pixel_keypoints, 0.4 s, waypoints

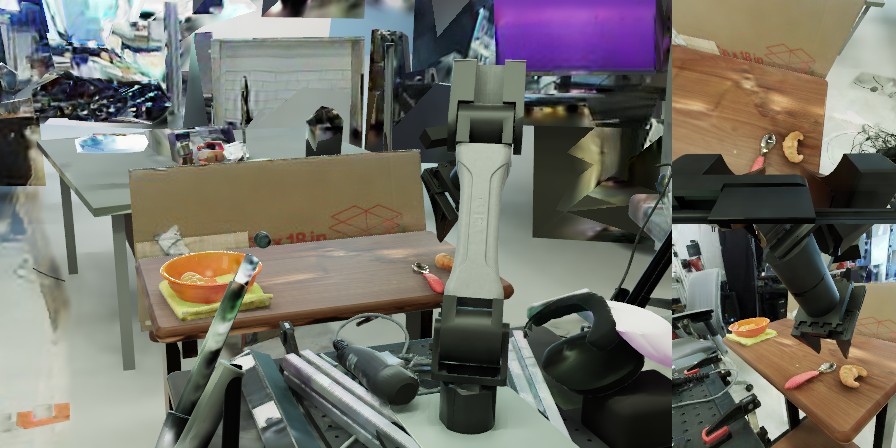R 204 16 1442, -34 56 76, 84 -18 51, 52. Camera 501, 0 -96 -28

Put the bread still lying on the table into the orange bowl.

R660463505609529503643519505
